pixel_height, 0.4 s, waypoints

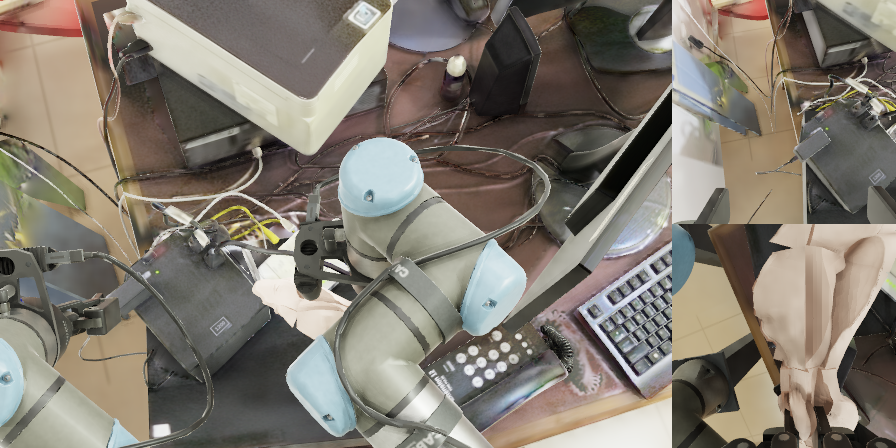R 57 1088 276, 4 98 -17, 7 17 98, 12. L -310 1033 277, -5 88 47, 99 0 11, 88. Camera 1461, 0 94 34, 100 0 0

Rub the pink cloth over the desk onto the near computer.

R325396323500479501489
